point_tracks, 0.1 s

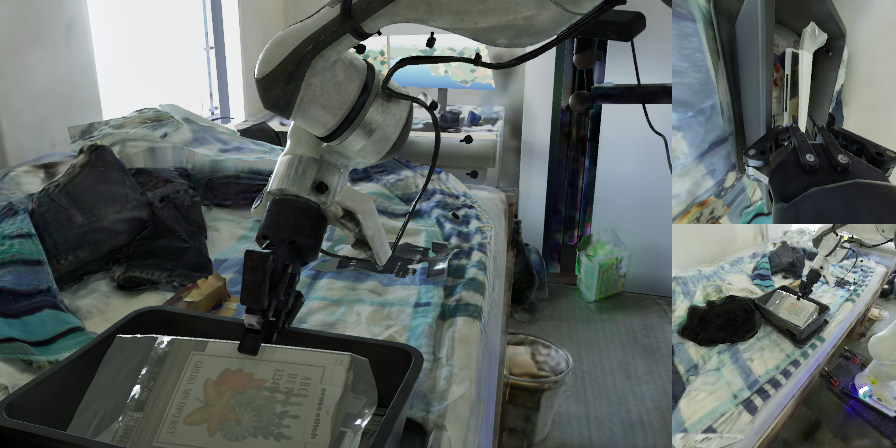R -86 130 684, -25 88 -41, -24 -47 -85, 21. Camera 521, 0 -93 -36
0: (286.4, 245.8, 0.733)
1: (261.1, 352.2, 0.701)
2: (247.5, 340.1, 0.666)

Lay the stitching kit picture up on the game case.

0: (281.7, 240.0, 0.723)
1: (265.2, 348.9, 0.713)
2: (248.6, 343.7, 0.673)
